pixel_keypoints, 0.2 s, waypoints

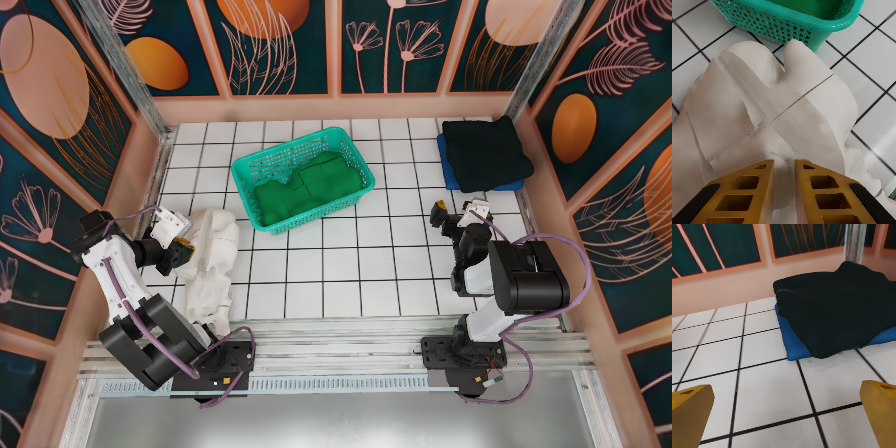R 332 -44 995, 11 -76 64, 98 17 4, 93. L -353 54 876, 43 -6 90, 75 57 -32, 9. Camera 946, -1 -49 -87

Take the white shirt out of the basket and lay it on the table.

R627528500 L312553537359548534354541531
